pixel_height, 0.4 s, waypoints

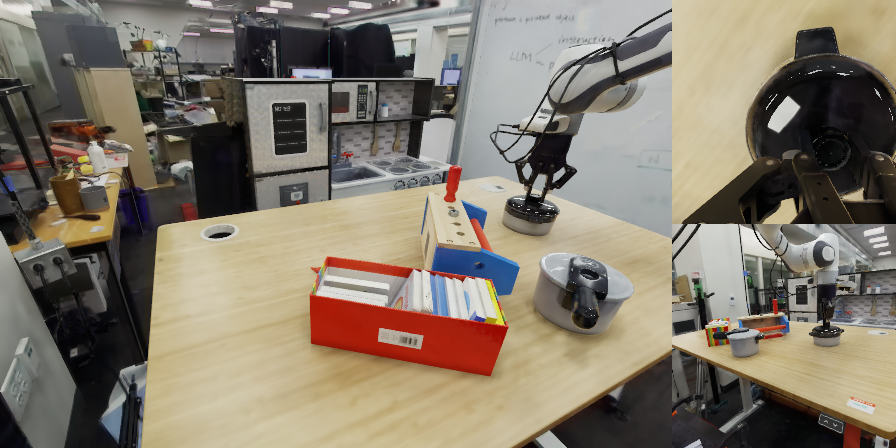R 530 305 793, 0 100 -1, 90 -1 -43, 30. Camera 392, 1 45 89, 100 -2 0

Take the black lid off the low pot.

R542175147500500500470
